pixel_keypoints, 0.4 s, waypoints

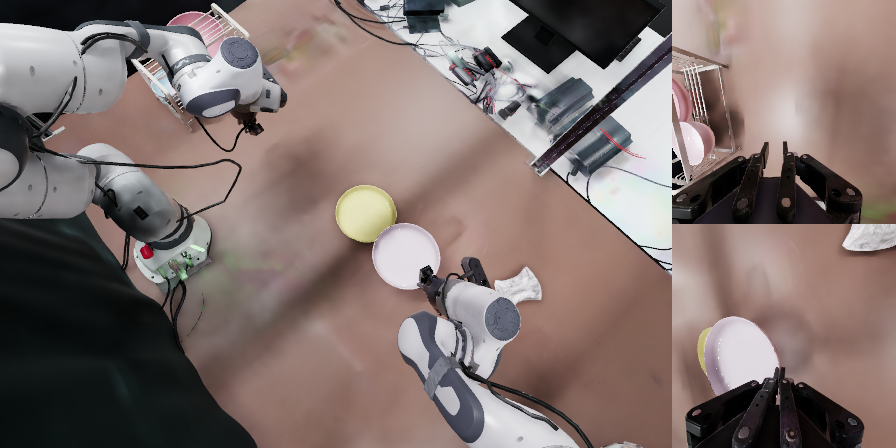R 228 162 964, -17 0 99, 40 91 7, 4. L -257 -280 1033, -21 13 97, 63 78 3, 26. Camera 1053, 0 -32 -95

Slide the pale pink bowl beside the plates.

R586567533568555530570564529 L392297506401334506392319506
